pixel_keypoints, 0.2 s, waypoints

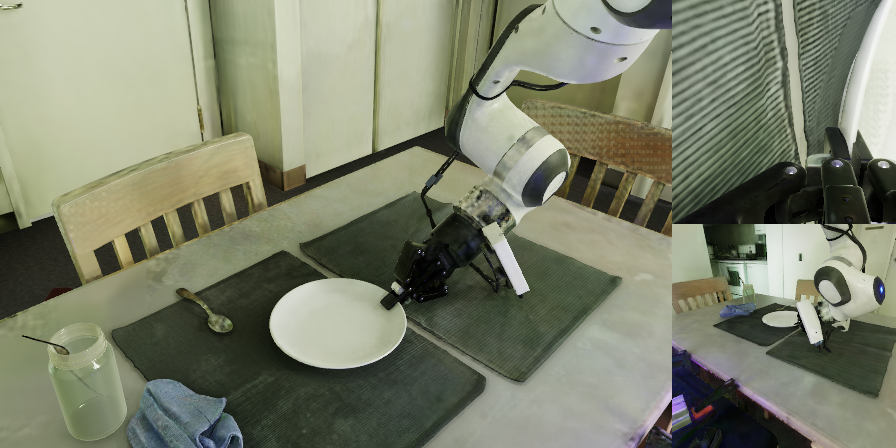R 83 118 870, -73 68 -9, -47 -60 -65, 6. Camera 565, 0 -86 -50

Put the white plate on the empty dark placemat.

R611540501557626502551617506
